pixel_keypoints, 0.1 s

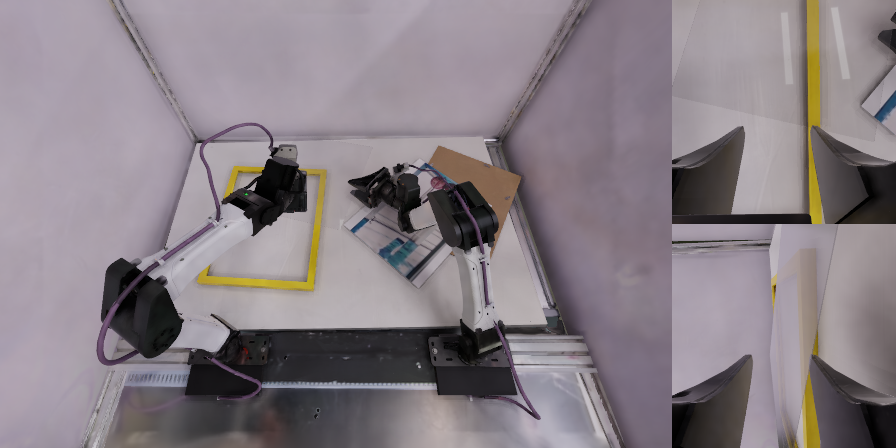R 60 -120 988, -72 -49 50, 19 55 81, 47. L -121 -70 823, 7 -34 94, 100 5 -6, 56. Camera 856, -3 -51 -86

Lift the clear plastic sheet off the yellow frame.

R545474494515441508519458498 L444481500
